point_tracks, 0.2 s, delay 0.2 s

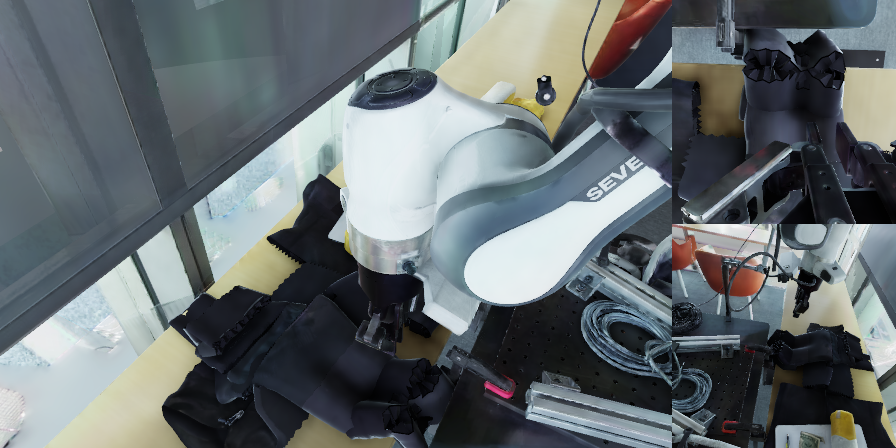R 71 148 589, 7 75 66, -49 60 -63, 18. Camera 747, 0 -72 -69
0: (392.0, 276.0, 0.510)
1: (397.5, 328.1, 0.601)
2: (385.2, 350.5, 0.577)

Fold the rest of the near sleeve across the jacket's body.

0: (357.1, 303.6, 0.556)
1: (384.8, 344.5, 0.647)
2: (363.7, 382.9, 0.606)
